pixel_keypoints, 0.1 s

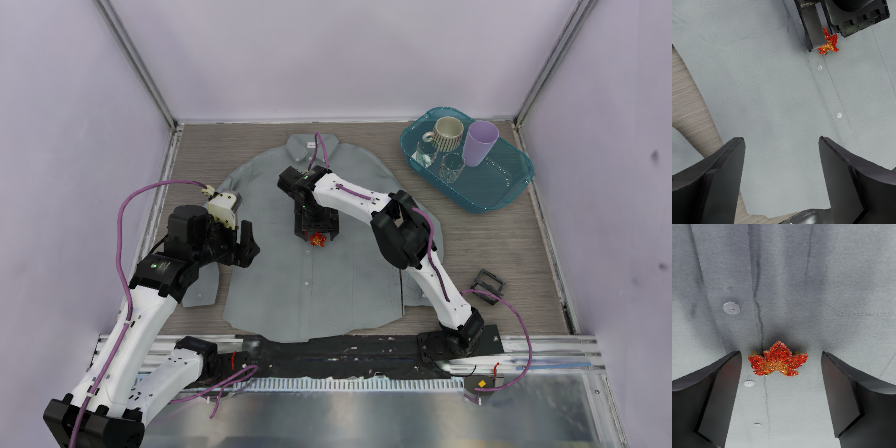R -49 32 1072, 4 33 94, 100 -4 -3, 63. L -210 45 877, 39 -28 88, 91 24 -33, 59. Camera 980, -2 -47 -88

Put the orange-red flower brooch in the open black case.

R479495501475517500490517501 L374558500425537499394522501
